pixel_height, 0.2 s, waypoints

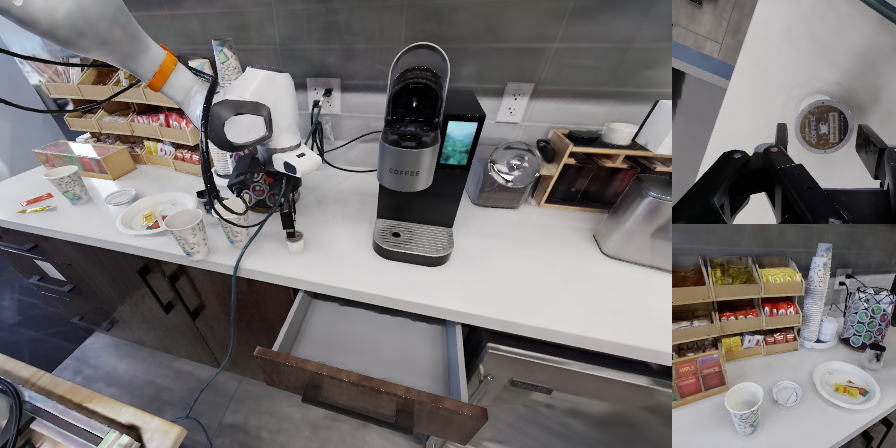R -121 415 528, -1 100 -2, -12 2 99, 54. Camera 495, -2 61 79, 100 3 0

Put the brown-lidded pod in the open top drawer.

R293232062502500499508
